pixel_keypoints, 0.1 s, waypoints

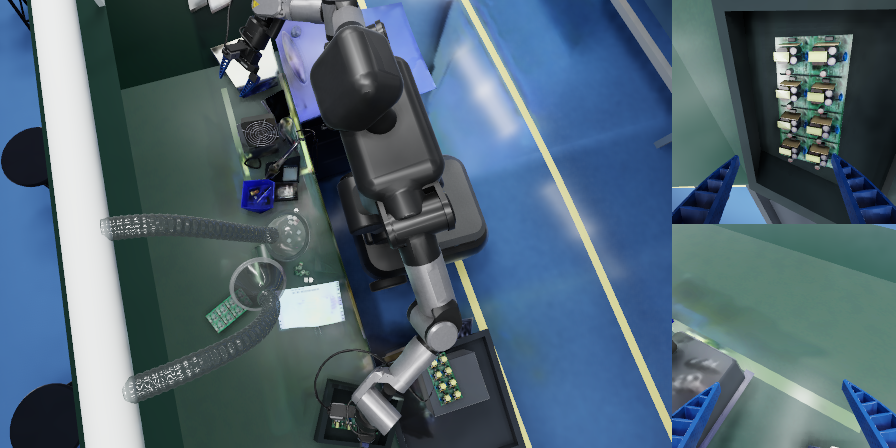R -373 -503 1363, -56 70 44, -72 -68 15, 102. L 89 627 1183, -5 59 81, 13 -80 59, 77. Camera 1385, 0 -23 -97

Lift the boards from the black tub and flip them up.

L537787501534771503530827498
